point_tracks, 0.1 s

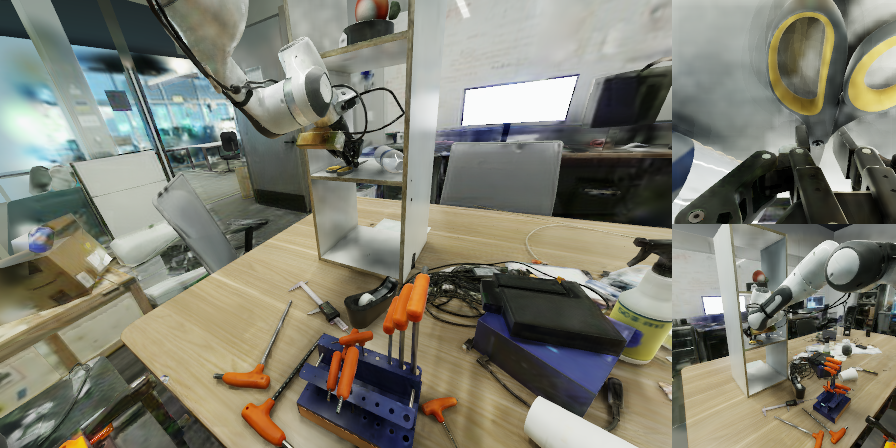R 51 -191 748, 42 54 73, -79 -19 59, 21. Camera 479, -8 -90 -42
0: (336.5, 132.1, 0.660)
1: (357.7, 163.6, 0.736)
2: (347.0, 163.2, 0.760)

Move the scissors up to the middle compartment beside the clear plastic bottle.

0: (336.8, 133.0, 0.666)
1: (354.1, 164.7, 0.749)
2: (348.7, 164.4, 0.760)
